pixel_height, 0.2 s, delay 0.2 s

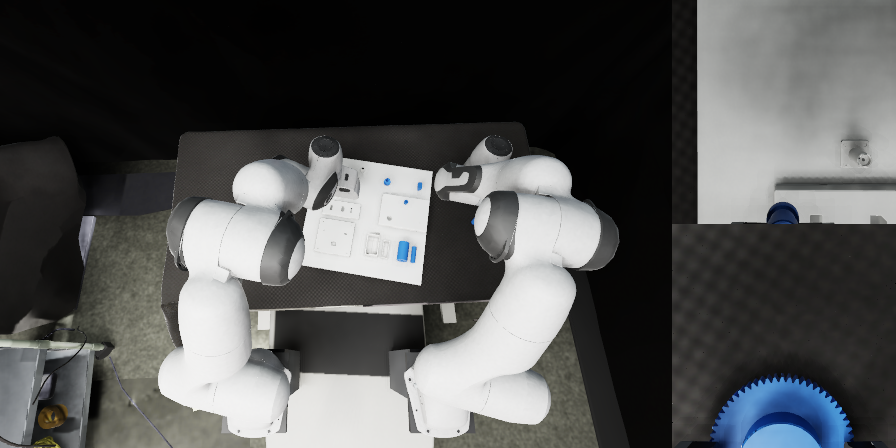R 405 1150 509, -1 100 1, 98 1 -17, 51. L -35 1111 476, -2 100 -2, 98 2 -18, 12. Camera 1173, 0 95 32, 100 0 0

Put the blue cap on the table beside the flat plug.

R465186053500500500501 L301196064502500497488
